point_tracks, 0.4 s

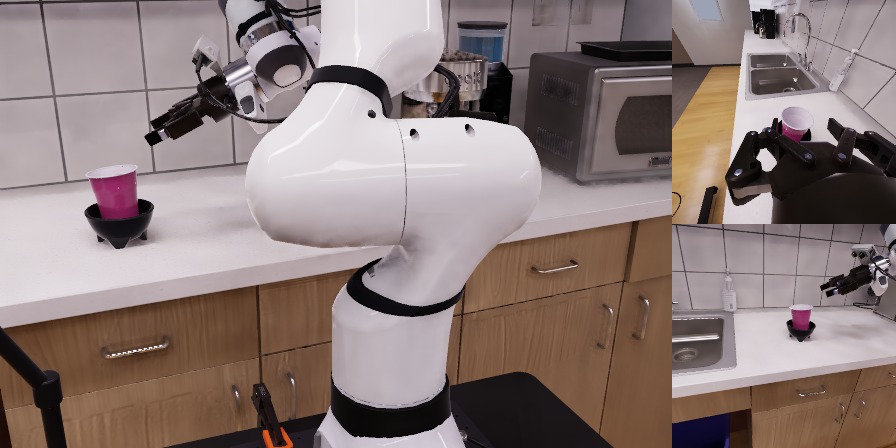R -330 -160 1231, -89 44 7, -13 -41 90, 87. Camera 666, 0 -94 -35
0: (209.4, 102.9, 1.223)
1: (146.2, 142.8, 1.183)
2: (153.0, 125.4, 1.280)

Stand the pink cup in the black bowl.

0: (212.5, 104.4, 1.212)
1: (149.9, 145.7, 1.169)
2: (156.0, 130.0, 1.268)
